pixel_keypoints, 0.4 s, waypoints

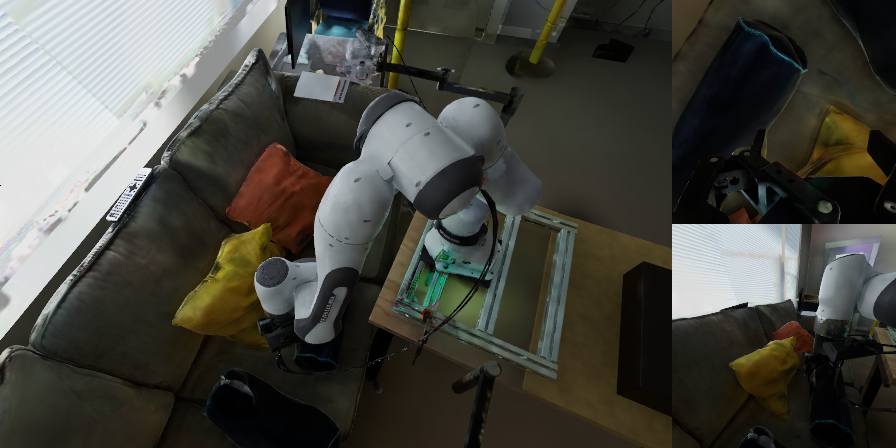R -138 295 1016, -1 57 82, -91 34 -25, 90. Camera 1448, -1 -55 -83

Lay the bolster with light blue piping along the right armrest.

R409705410432697431406746410
